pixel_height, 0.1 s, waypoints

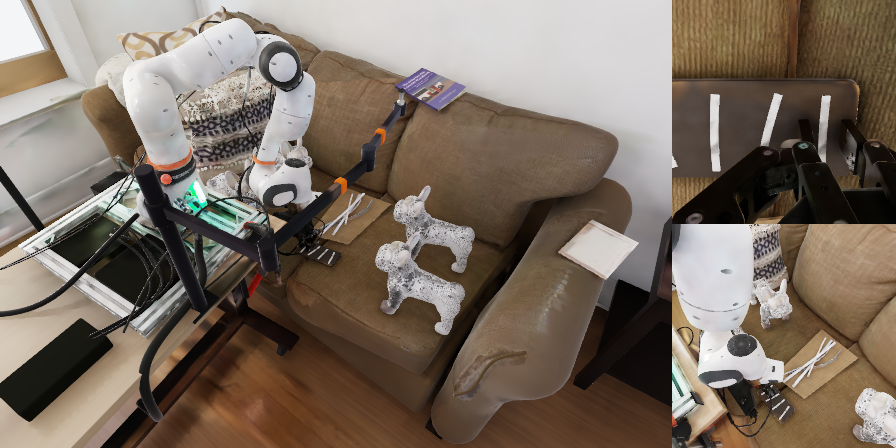R -110 1101 982, 4 99 -11, -86 9 50, 25. Camera 1138, 0 71 70, 100 0 0

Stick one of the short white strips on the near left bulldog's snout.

R305246027502501499499
